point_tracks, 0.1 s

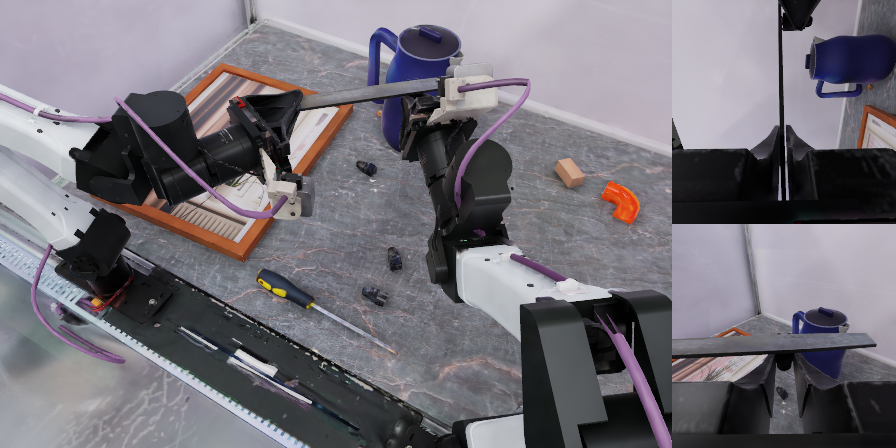R 104 -165 679, -18 -91 37, 98 -14 15, 19. L -49 -153 649, 84 -43 33, 1 62 79, 5. Camera 716, 0 -62 -78
0: (438.4, 178.6, 0.635)
1: (401.1, 100.2, 0.676)
2: (429.0, 97.4, 0.682)
10: (209.5, 139.1, 0.609)
11: (297.6, 111.0, 0.659)
12: (296.3, 95.1, 0.639)

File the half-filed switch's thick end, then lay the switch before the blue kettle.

0: (436.7, 180.5, 0.633)
1: (407.5, 100.9, 0.676)
2: (422.4, 98.4, 0.677)
10: (208.8, 139.2, 0.610)
11: (296.0, 109.0, 0.659)
12: (294.9, 96.3, 0.643)
